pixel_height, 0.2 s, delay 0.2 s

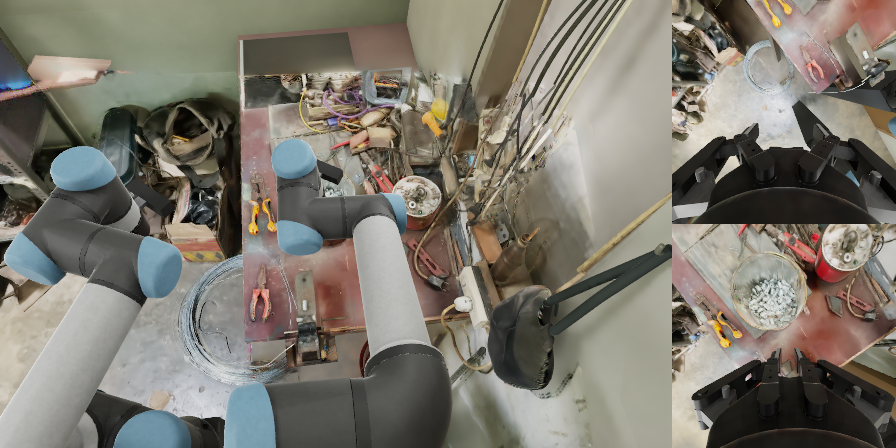R -46 885 538, 10 98 14, 88 -2 -47, 21. L -367 795 388, 0 100 -4, 83 -3 -56, 85. Camera 1098, 0 86 52, 100 0 0

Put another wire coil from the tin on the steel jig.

R327189189514540495499
